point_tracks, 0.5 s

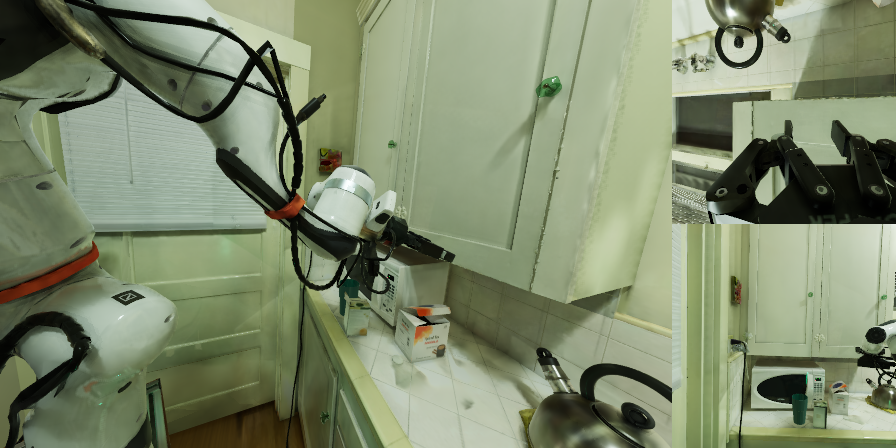R 259 72 467, 92 40 2, 4 -13 99, 48. Camera 496, 7 -99 -13
0: (398.2, 233.9, 0.465)
1: (451.2, 258.0, 0.434)
2: (436.7, 250.0, 0.501)

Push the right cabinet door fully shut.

0: (376.2, 236.2, 0.454)
1: (433.3, 263.9, 0.404)
2: (413.7, 250.6, 0.511)
